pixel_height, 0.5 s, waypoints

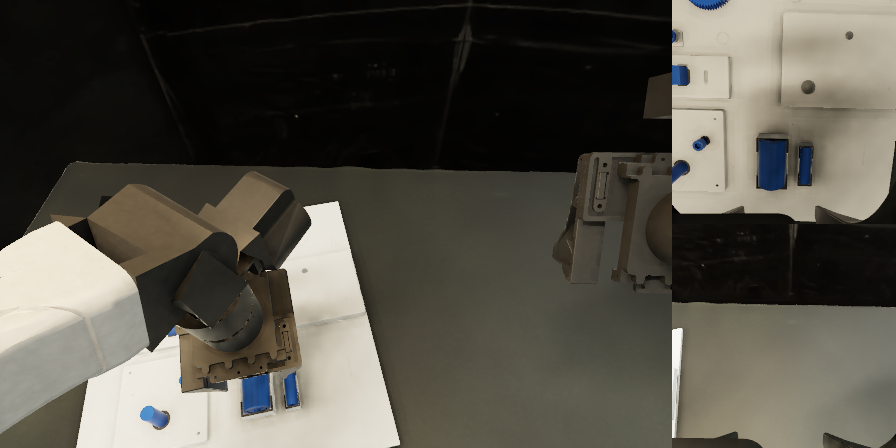R 238 322 196, 4 68 73, 100 0 -5, 73. L -104 438 120, -6 98 18, 98 2 21, 61. Camera 539, -3 80 60, 100 3 0

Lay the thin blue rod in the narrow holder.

R602255218500500500500 L251379115500502497499
